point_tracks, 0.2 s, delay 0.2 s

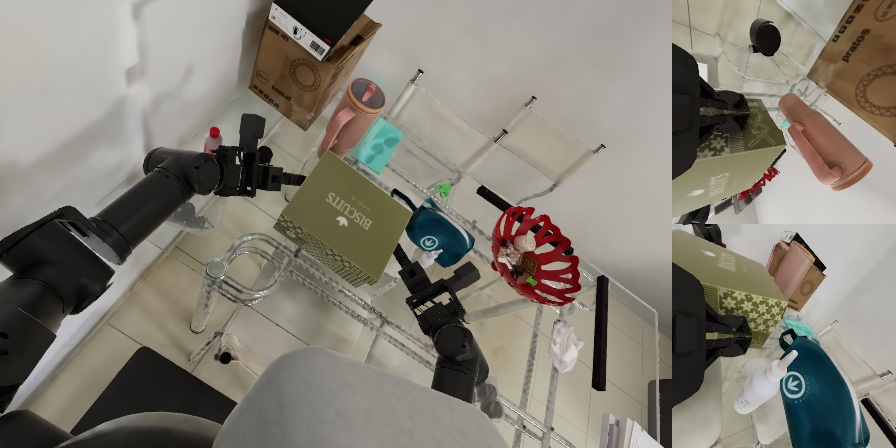R 148 48 982, -30 -62 73, 43 59 68, 0. L -86 -114 956, 57 -5 82, 81 20 -55, 0. Camera 853, 36 -40 -84
0: (412.2, 274.5, 0.895)
1: (390.6, 240.1, 0.975)
2: (393.1, 244.3, 0.989)
10: (269.7, 177.5, 0.857)
11: (305.8, 180.3, 0.950)
12: (299.9, 179.3, 0.961)

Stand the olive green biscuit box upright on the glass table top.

0: (408.5, 274.2, 0.903)
1: (386.2, 240.5, 0.983)
2: (388.5, 244.7, 0.997)
10: (270.6, 179.8, 0.867)
11: (306.2, 183.9, 0.960)
12: (300.3, 182.9, 0.971)
